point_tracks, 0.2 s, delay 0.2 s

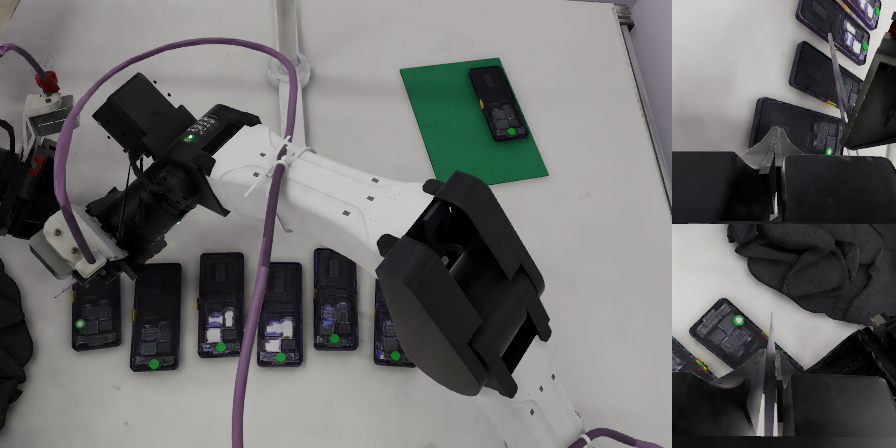R -265 49 667, -75 63 20, -66 -75 -12, 8. L -292 11 717, 79 33 51, 34 46 -82, 0. Camera 722, 11 -44 -89
0: (164.9, 198.6, 0.642)
1: (95.3, 280.4, 0.668)
2: (76.7, 261.0, 0.665)
10: (-35.3, 196.8, 0.656)
11: (80.0, 238.0, 0.709)
12: (79.9, 229.8, 0.725)

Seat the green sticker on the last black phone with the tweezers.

0: (143.6, 195.5, 0.643)
1: (89.7, 285.9, 0.673)
2: (72.9, 275.9, 0.667)
10: (-39.1, 197.7, 0.655)
11: (76.1, 239.9, 0.709)
12: (76.2, 231.4, 0.725)
